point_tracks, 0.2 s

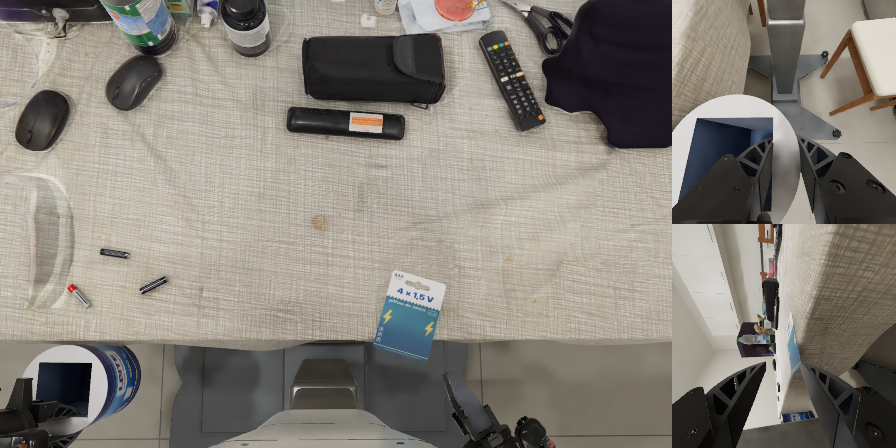R 161 230 790, -47 -84 27, 5 28 96, 44. L -397 303 826, 41 15 90, 0 99 -16, 27. Camera 849, 2 -16 -99
0: (492.9, 462.3, 0.758)
1: (450.9, 382.8, 0.759)
2: (444.6, 382.7, 0.821)
10: (-3.2, 440.5, 0.718)
11: (72.2, 440.3, 0.822)
12: (74.7, 408.0, 0.830)

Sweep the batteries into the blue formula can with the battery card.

0: (484.2, 457.1, 0.777)
1: (443.2, 381.3, 0.773)
2: (436.6, 379.5, 0.834)
10: (-3.2, 440.4, 0.718)
11: (72.9, 431.1, 0.824)
12: (73.9, 417.2, 0.828)
